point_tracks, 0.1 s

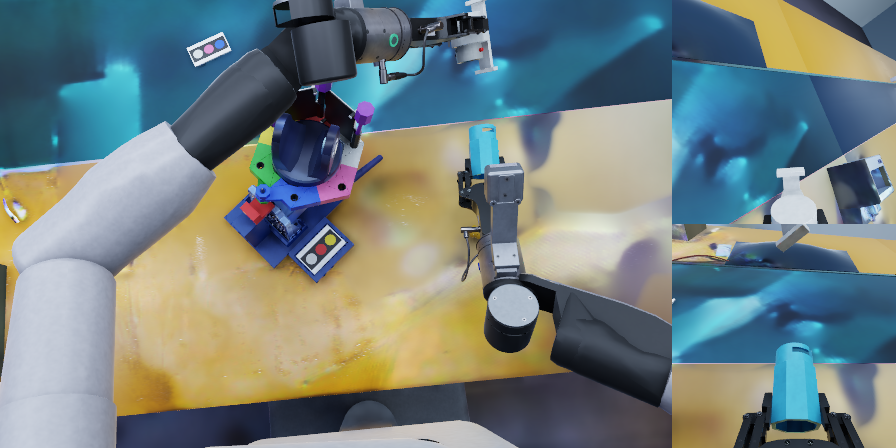R 229 -87 809, 5 -79 61, 99 -4 -13, 42. L 167 -254 689, 73 -26 63, 66 6 -75, 42. Camera 854, -6 -25 -97
0: (495.9, 229.5, 0.735)
1: (464.4, 168.7, 0.813)
2: (505.7, 166.4, 0.805)
10: (404.1, 32.9, 0.613)
11: (484.3, 25.1, 0.666)
12: (444.2, 35.3, 0.712)

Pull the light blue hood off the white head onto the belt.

0: (497.5, 231.4, 0.743)
1: (479.0, 172.8, 0.822)
2: (492.1, 172.3, 0.820)
10: (404.1, 32.9, 0.613)
11: (470.1, 28.7, 0.682)
12: (457.2, 32.0, 0.697)
